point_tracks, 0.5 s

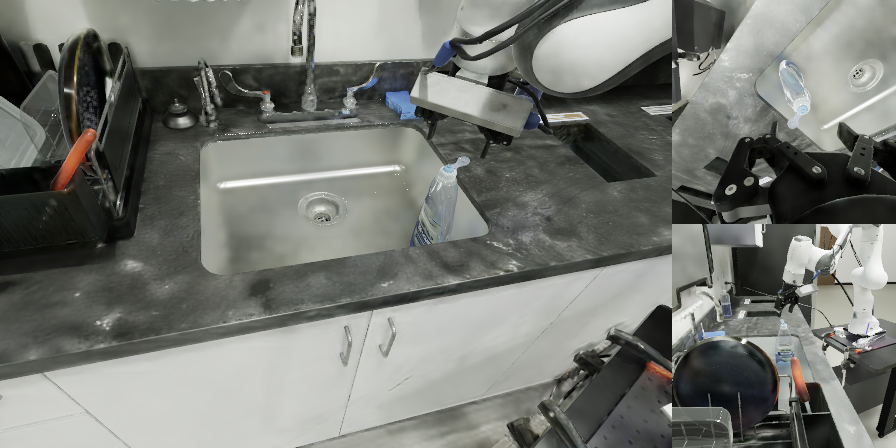R 200 -130 622, 7 51 86, -87 -39 30, 87. Camera 483, 7 -70 -71
0: (474.7, 86.5, 0.519)
1: (488.6, 156.8, 0.606)
2: (426.1, 135.5, 0.638)

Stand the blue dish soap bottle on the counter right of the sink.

0: (466.2, 112.8, 0.548)
1: (480.7, 176.3, 0.635)
2: (421.2, 155.0, 0.667)
